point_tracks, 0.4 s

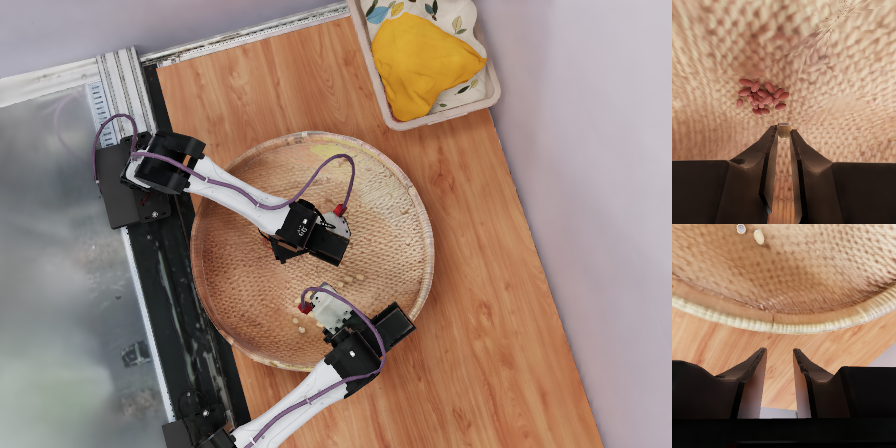R 64 216 1284, -1 -9 100, 66 -74 -7, 23. L -120 48 1438, -7 13 99, 32 94 -10, 12. Camera 1493, 2 -16 -99
0: (374.1, 357.1, 1.165)
1: (362.5, 347.2, 1.286)
2: (377.8, 330.4, 1.283)
10: (278.1, 240.5, 1.320)
11: (281.4, 253.7, 1.437)
12: (276.8, 239.5, 1.440)

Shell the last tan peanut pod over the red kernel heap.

0: (387.3, 418.6, 1.127)
1: (392.3, 392.8, 1.247)
2: (410.6, 381.0, 1.232)
10: (264.9, 301.0, 1.299)
11: (294.5, 300.6, 1.408)
12: (289.2, 287.7, 1.413)
